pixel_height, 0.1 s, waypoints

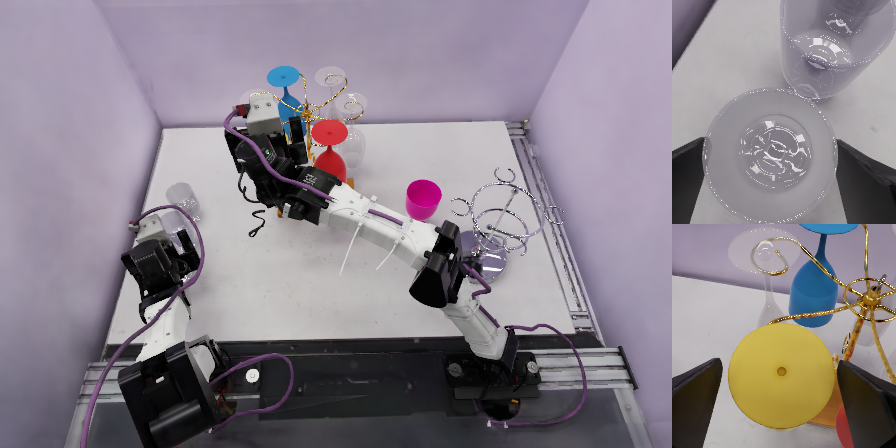R -148 614 591, -18 15 97, 98 -3 19, 87. L -419 872 453, -40 49 77, 89 1 46, 91. Camera 954, -2 84 53, 100 2 0

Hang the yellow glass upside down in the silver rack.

R269141342500499500501 L169260083501501500501
